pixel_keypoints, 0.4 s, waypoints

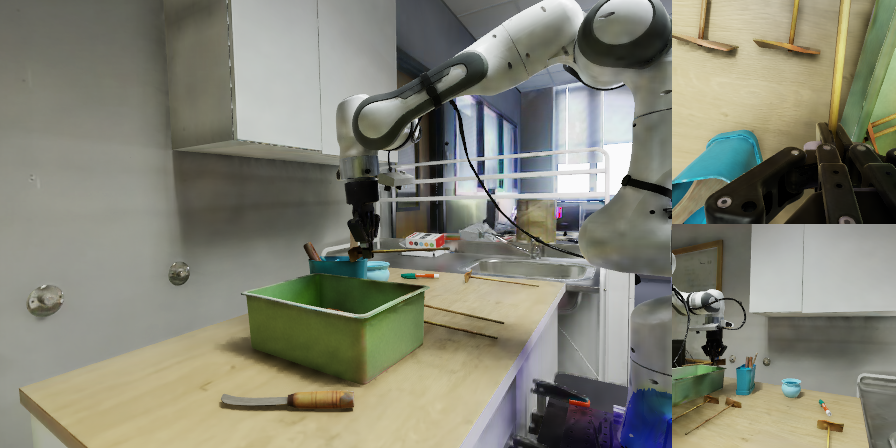R 74 66 887, 10 99 8, -47 12 -87, 6. Camera 292, -4 -100 -6

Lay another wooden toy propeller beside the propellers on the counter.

R582477592582547587579549596
